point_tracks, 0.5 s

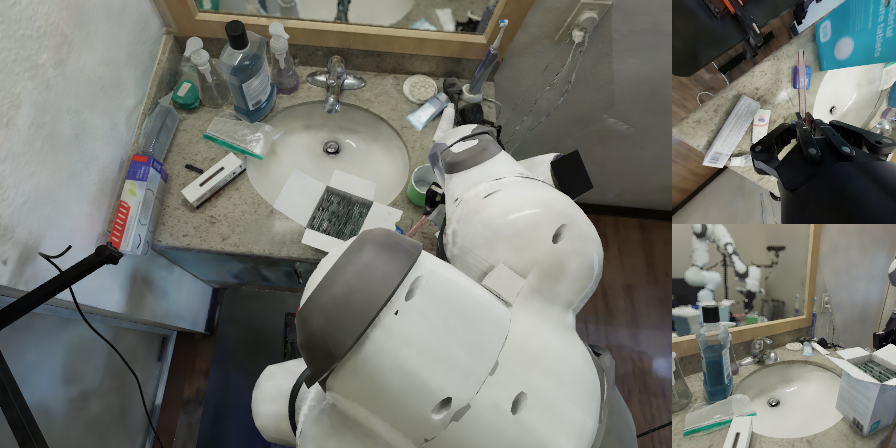R 210 -23 884, -34 13 93, -73 -66 -18, 13. Camera 909, 1 -33 -94
0: (465.7, 203.9, 0.772)
1: (435.9, 218.4, 0.887)
2: (425.6, 208.5, 0.881)

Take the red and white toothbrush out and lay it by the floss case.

0: (459.8, 210.2, 0.810)
1: (431.8, 222.8, 0.924)
2: (425.0, 216.3, 0.921)
